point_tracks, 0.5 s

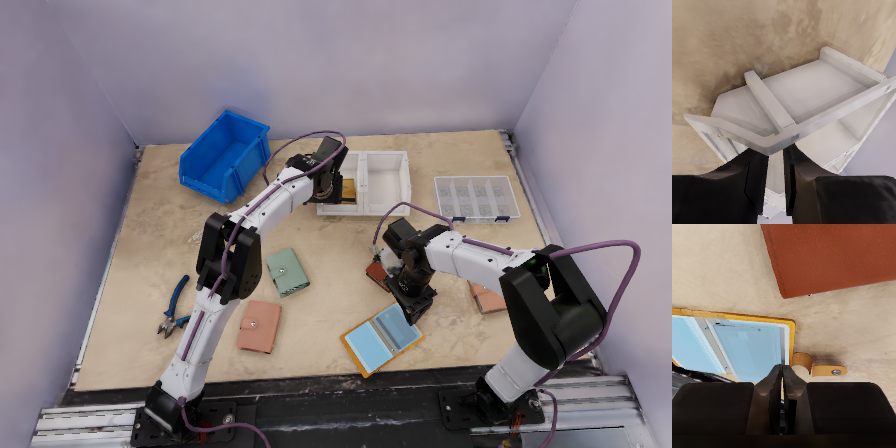R 166 210 864, -12 62 78, 83 -37 42, 0. L 2 -81 1014, 2 6 100, 4 -100 6, 13. Camera 864, -1 -54 -84
0: (425.7, 292.0, 0.771)
1: (406.5, 319.6, 0.860)
2: (413.2, 315.4, 0.869)
10: (335.6, 186.2, 0.895)
11: (336.9, 187.1, 1.015)
12: (336.3, 199.5, 1.014)

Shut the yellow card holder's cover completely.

0: (425.2, 293.5, 0.777)
1: (405.8, 321.0, 0.865)
2: (412.4, 316.8, 0.874)
10: (333.8, 175.6, 0.825)
11: (335.7, 170.0, 0.943)
12: (335.3, 183.2, 0.946)
